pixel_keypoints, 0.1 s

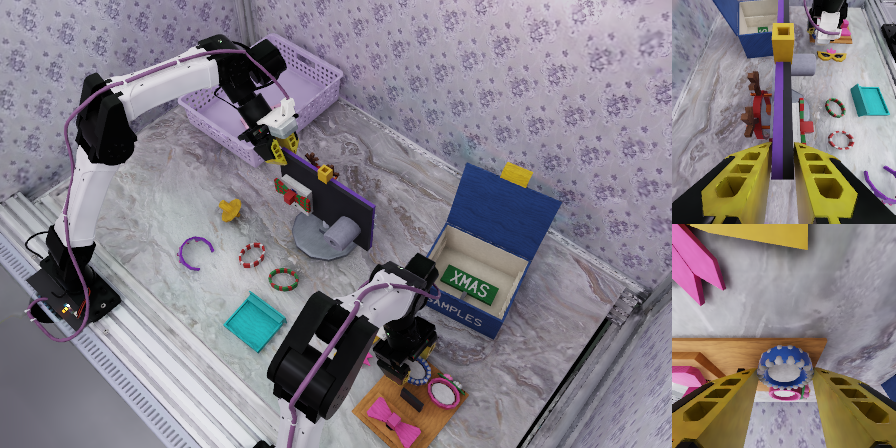R 143 262 1070, 26 72 65, 68 -61 41, 51. L -101 -135 1162, 53 79 32, -65 62 -45, 18. Camera 1057, -1 -57 -82

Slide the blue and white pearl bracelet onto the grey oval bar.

R564650494570719501581701486 L417325500445407501456393499
